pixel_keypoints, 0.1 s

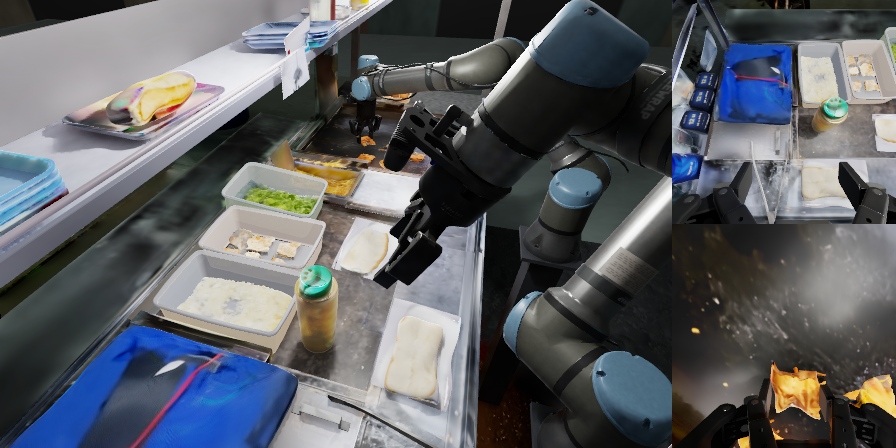R 118 -345 1645, 0 80 60, 89 -27 36, 50. L 66 44 514, -46 60 66, 31 -59 75, 88. Camera 740, 0 -80 -60

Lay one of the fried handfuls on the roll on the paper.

R531330489523374491536371488
